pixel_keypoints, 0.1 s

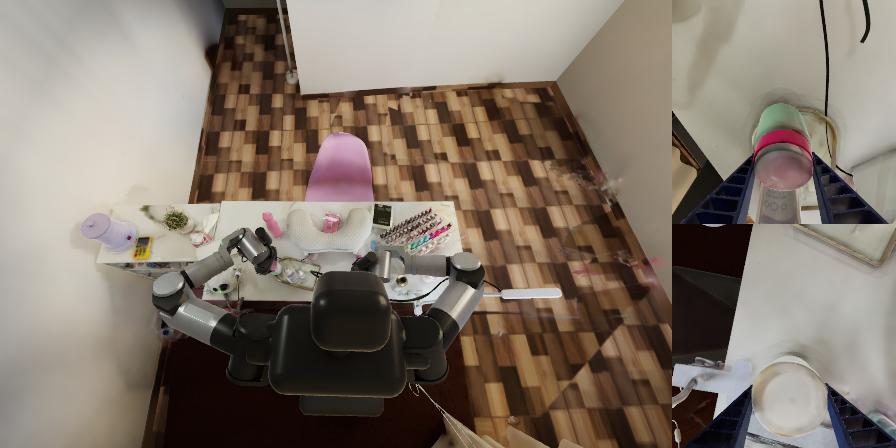R 72 252 1166, -37 43 83, -21 -90 38, 60. L -277 181 1165, 1 38 93, 34 -87 35, 49. Camera 1234, -1 -38 -92

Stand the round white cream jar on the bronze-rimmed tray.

R529574492518596495514574491 L433556498443557496438575500
